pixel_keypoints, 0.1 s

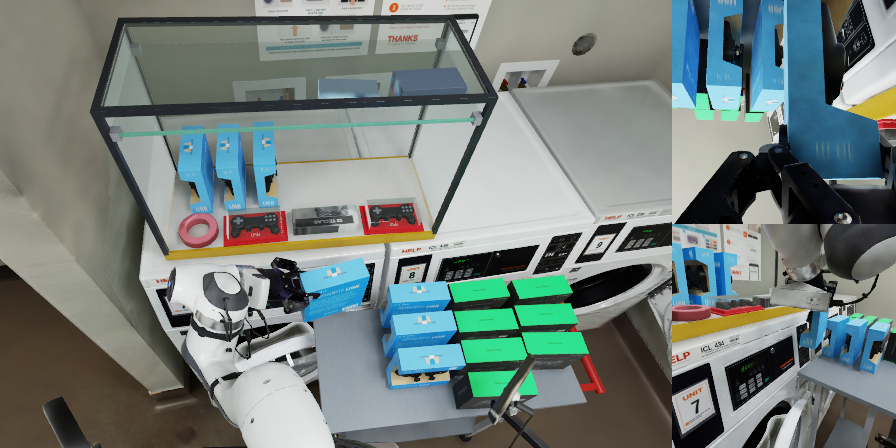R -59 151 1038, 77 10 63, -32 -79 51, 56. Camera 1028, 7 -58 -81

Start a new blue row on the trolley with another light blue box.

R441592543483608544480590525
